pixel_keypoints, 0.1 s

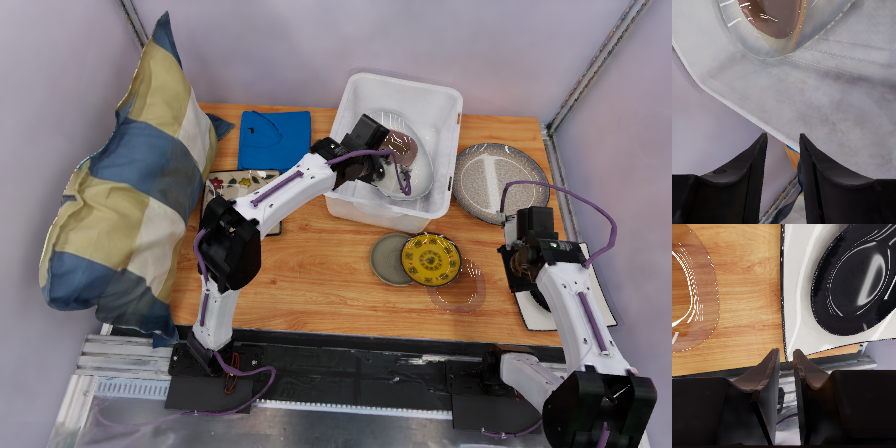R 409 135 898, 25 20 95, 96 -20 -21, 15. L 43 -160 963, 25 -18 95, -32 91 25, 26. Camera 959, 1 -47 -88

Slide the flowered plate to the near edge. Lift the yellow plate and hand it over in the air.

R697581501667586503684585508 L491417468496429474500399477
